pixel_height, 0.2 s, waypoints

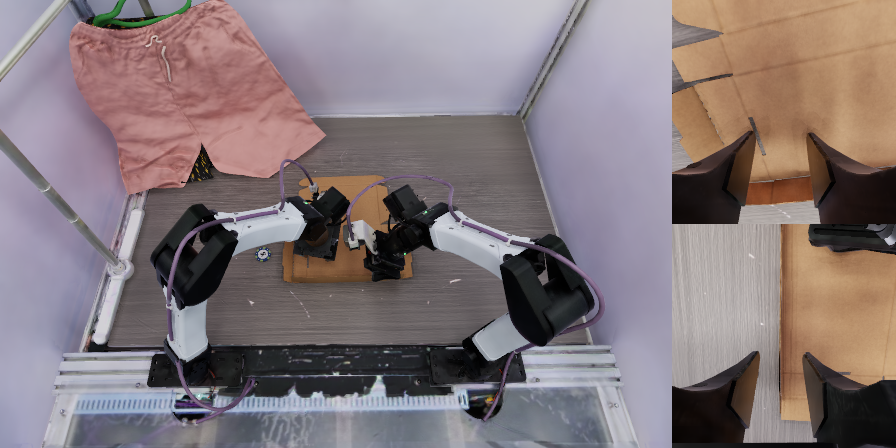R 76 881 382, -63 77 -8, -5 6 100, 40. L -58 926 444, 4 94 34, 98 2 -18, 49. Camera 944, -1 87 50, 100 1 0

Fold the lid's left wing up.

R375269060502502495501 L320256000501499498501
